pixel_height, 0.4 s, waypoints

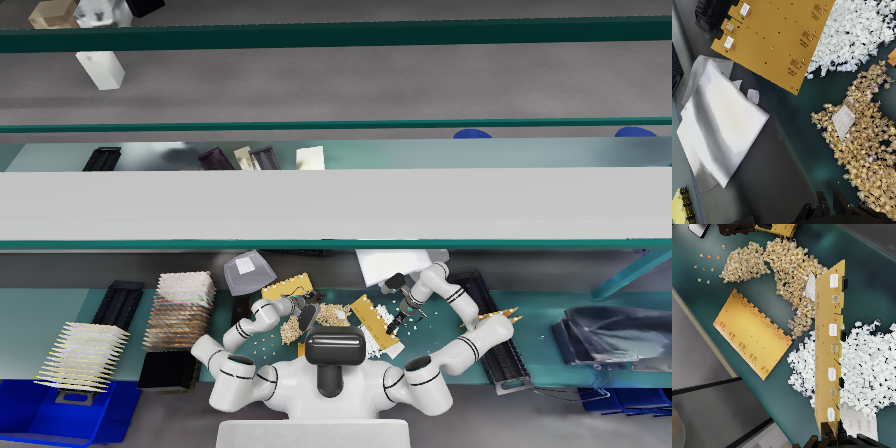R 161 1193 333, -35 90 -27, 64 44 63, 6. L -101 1227 472, 45 78 44, -47 62 -63, 13. Camera 1346, -2 83 55, 100 3 0

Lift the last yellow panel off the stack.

R422333160510473487494 L302290090481454506499
